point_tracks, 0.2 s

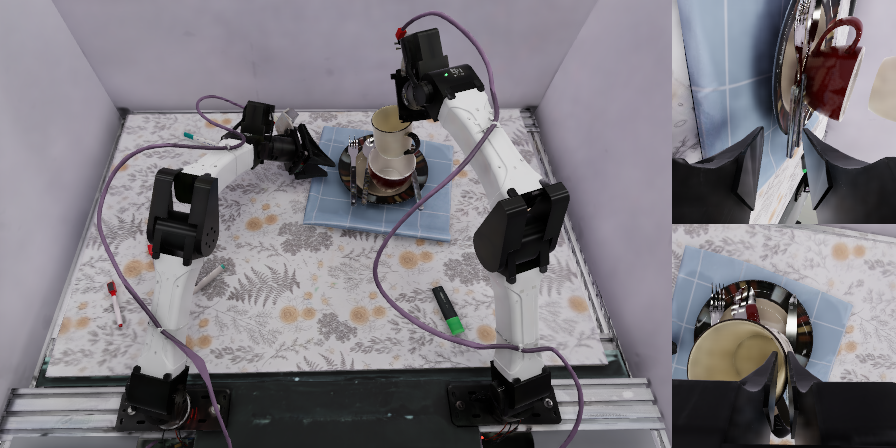R 156 -236 875, -2 -26 96, 99 -15 -2, 8. L -24 -138 986, 82 1 57, 49 -50 -71, 35. Camera 831, 1 -52 -86
0: (421.9, 113.3, 0.759)
1: (402.8, 114.2, 0.875)
2: (415.8, 112.2, 0.874)
10: (280.9, 161.7, 0.918)
11: (331.5, 159.2, 0.967)
12: (320.5, 173.1, 1.006)

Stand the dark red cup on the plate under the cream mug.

0: (421.9, 113.2, 0.759)
1: (404.8, 113.9, 0.875)
2: (414.1, 112.5, 0.874)
10: (279.8, 166.4, 0.926)
11: (330.6, 164.0, 0.972)
12: (319.9, 178.1, 1.011)
